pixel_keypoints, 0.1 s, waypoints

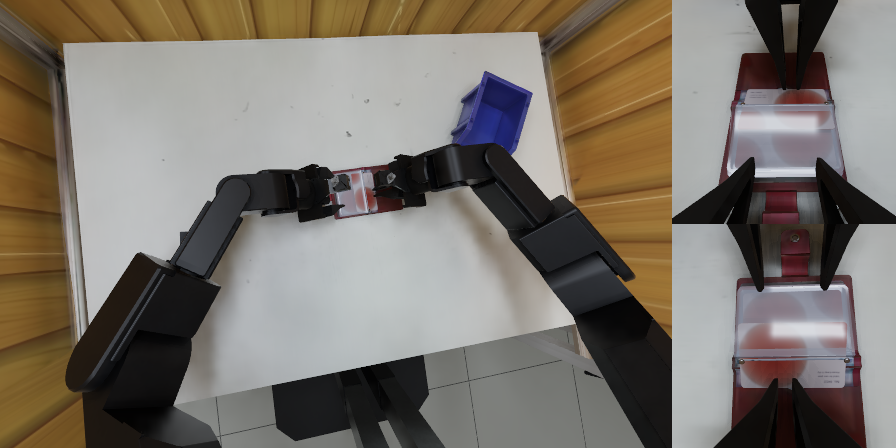R 93 -70 614, -64 16 75, -15 -99 8, 11. L 4 -63 599, 67 -7 74, 15 99 -4, 47. Camera 612, 14 -6 -99

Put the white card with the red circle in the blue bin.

R589425467541461471538436470 L457456508502479508498438510
